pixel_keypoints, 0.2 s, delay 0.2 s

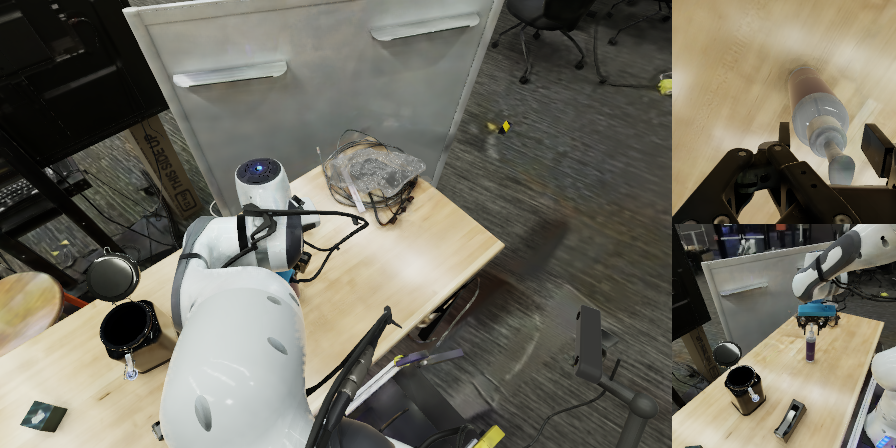R -120 99 856, 0 54 84, -91 -34 22, 54. Camera 946, 0 -54 -84

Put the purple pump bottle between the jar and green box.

R442525500455567505442560495
